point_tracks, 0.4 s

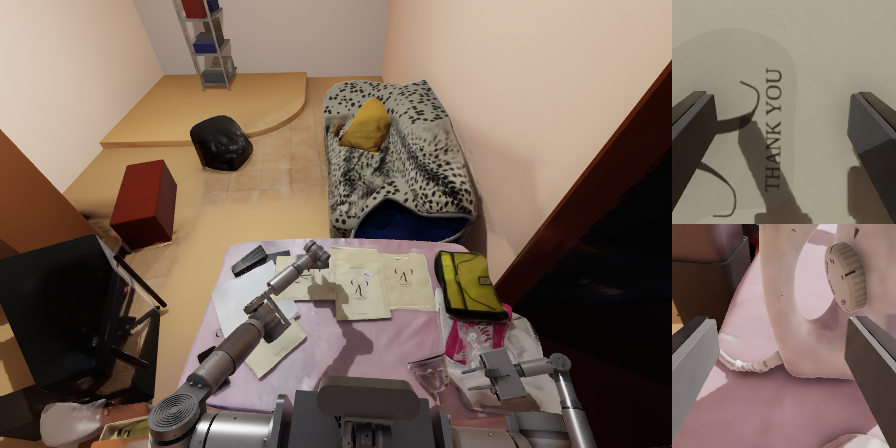R 466 550 998, -94 30 18, -10 -73 68, 46. L -109 227 1408, -1 46 89, 100 -3 3, 47. Camera 1238, 0 -68 -74
0: (504.0, 373.4, 0.976)
1: (472.4, 390.9, 0.975)
2: (464.5, 370.2, 1.020)
10: (312.6, 261.3, 1.302)
11: (320.8, 269.4, 1.409)
12: (307.4, 269.8, 1.407)

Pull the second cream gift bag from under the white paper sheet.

0: (504.0, 373.4, 0.976)
1: (472.4, 391.0, 0.975)
2: (464.5, 370.1, 1.020)
10: (309.7, 256.3, 1.235)
11: (318.5, 265.2, 1.342)
12: (304.4, 265.6, 1.340)
